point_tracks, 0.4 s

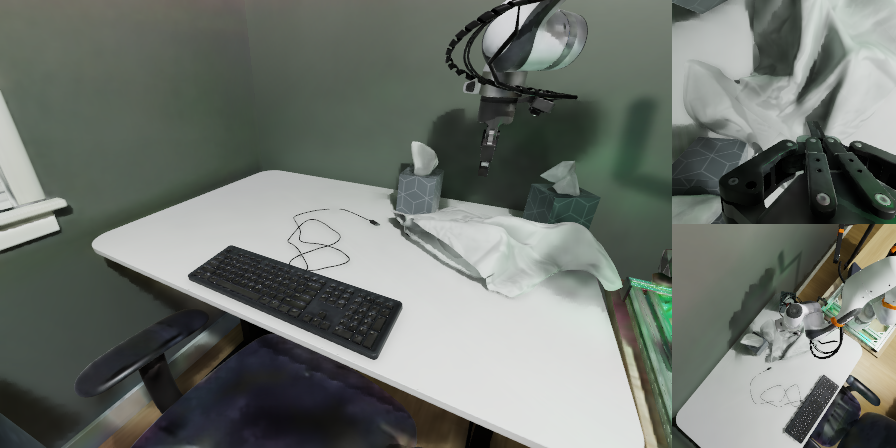R 358 -129 787, 0 90 44, -43 40 -81, 0. Camera 429, -1 -90 -44
0: (494.2, 119.5, 0.734)
1: (483.6, 169.8, 0.795)
2: (483.2, 172.1, 0.779)

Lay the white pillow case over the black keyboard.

0: (491.9, 132.2, 0.768)
1: (482.1, 179.6, 0.829)
2: (481.9, 182.0, 0.812)
